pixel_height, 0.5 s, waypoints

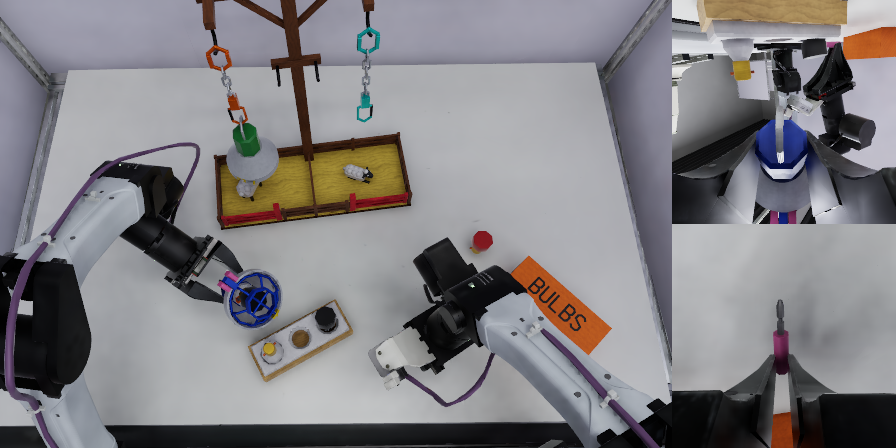R 147 850 144, -24 96 -12, -52 -3 85, 11. L -160 772 198, 71 58 -40, 53 -5 85, 36. Camera 899, -2 93 37, 100 2 0

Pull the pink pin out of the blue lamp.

R442342023498502496489 L239292126500500500464
